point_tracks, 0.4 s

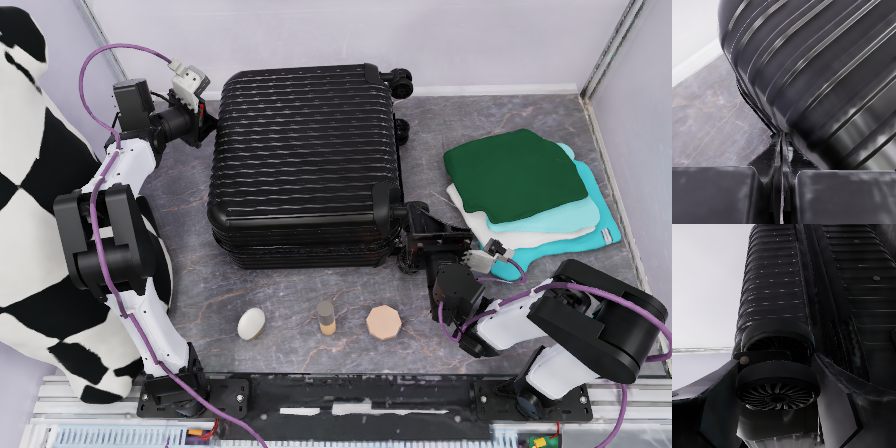R 145 -12 920, -3 -86 51, 3 51 86, 51. L -253 -214 1044, 59 -45 67, 77 57 -29, 0. Camera 969, -4 -49 -87
0: (422.5, 276.8, 0.859)
1: (417.2, 206.8, 0.890)
2: (413.1, 227.0, 0.951)
10: (167.8, 140.7, 0.963)
11: (218.0, 123.9, 1.041)
12: (211.3, 119.0, 1.047)

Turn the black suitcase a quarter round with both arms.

0: (415.2, 286.0, 0.847)
1: (403.7, 220.7, 0.894)
2: (402.4, 229.0, 0.920)
10: (177.6, 141.8, 0.974)
11: (232.4, 130.2, 1.043)
12: (227.0, 125.0, 1.051)
